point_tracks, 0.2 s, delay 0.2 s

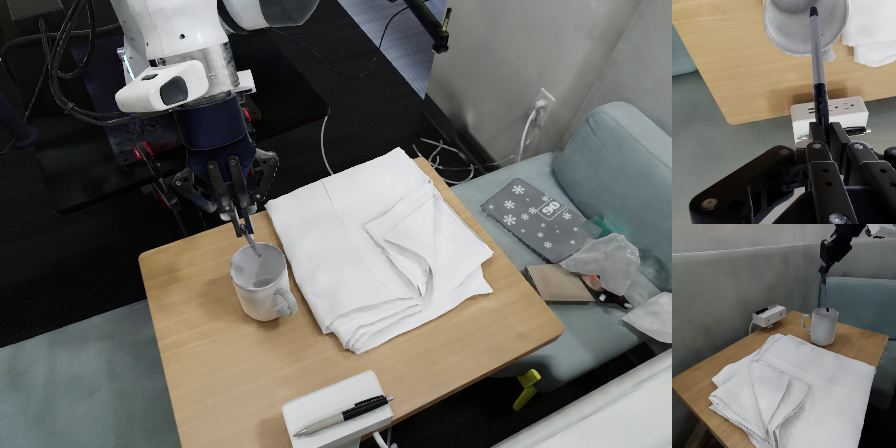R -121 1 578, 17 88 45, 97 -24 9, 11. Camera 717, 0 -61 -79
0: (215.8, 135.3, 0.524)
1: (231.3, 227.3, 0.577)
2: (254.8, 221.6, 0.580)

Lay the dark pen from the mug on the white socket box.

0: (212.1, 169.3, 0.467)
1: (243.1, 253.3, 0.541)
2: (258.5, 251.5, 0.537)
